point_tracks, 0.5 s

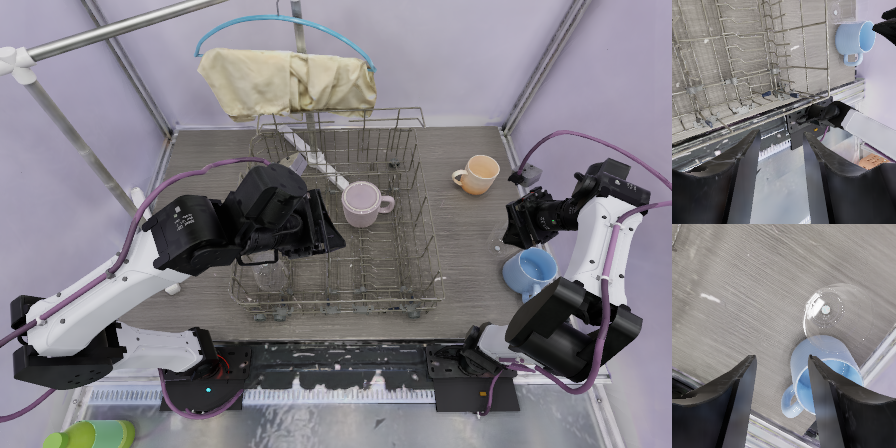R 399 20 759, -31 3 95, 85 -44 29, 44. L -12 30 592, 57 -10 82, 80 -19 -57, 37. Camera 856, -1 -50 -87
0: (565.7, 232.5, 0.645)
1: (504.4, 239.5, 0.749)
2: (524.2, 226.6, 0.768)
10: (281.4, 252.3, 0.494)
11: (342.6, 238.4, 0.576)
12: (316.8, 243.6, 0.609)

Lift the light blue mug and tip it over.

0: (588.8, 275.7, 0.622)
1: (526.7, 265.6, 0.736)
2: (556.0, 262.3, 0.745)
10: (281.4, 252.3, 0.494)
11: (342.5, 238.4, 0.576)
12: (316.9, 243.6, 0.609)
